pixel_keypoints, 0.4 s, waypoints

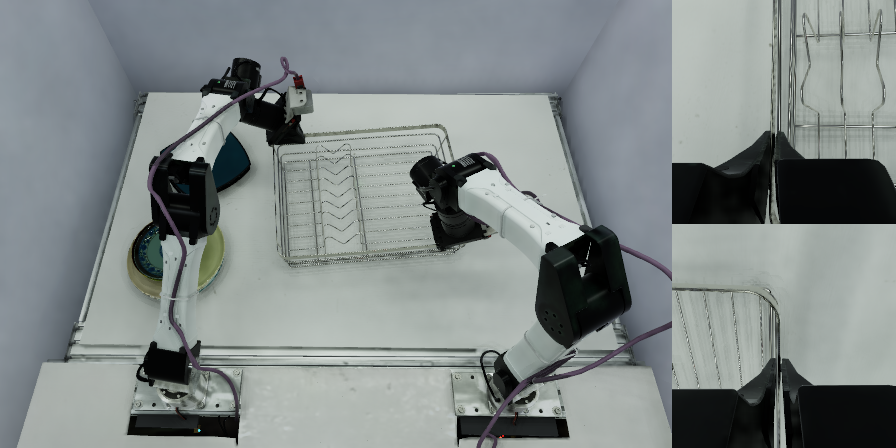R 223 40 951, 35 37 86, 11 89 -43, 4. L -79 -201 1087, 81 15 56, 11 91 -40, 4. Camera 962, 0 -49 -87

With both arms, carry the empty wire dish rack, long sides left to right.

R598499512608528508609540511 L421352511469376507468367504
